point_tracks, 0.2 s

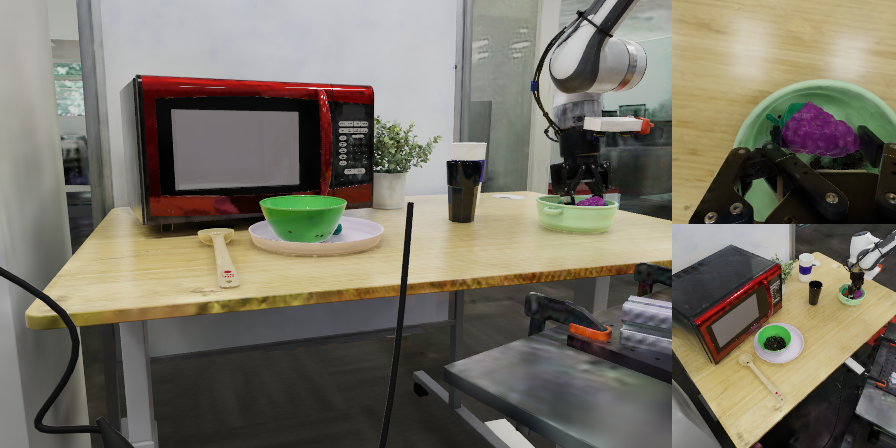R 505 -24 1042, 8 100 -1, -92 7 -40, 75. Camera 219, 0 -98 -20
0: (579.8, 153.2, 1.044)
1: (601.7, 210.6, 1.061)
2: (567.9, 213.5, 1.024)

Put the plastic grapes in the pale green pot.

0: (576.2, 158.2, 1.056)
1: (599.4, 214.2, 1.080)
2: (561.8, 218.5, 1.037)
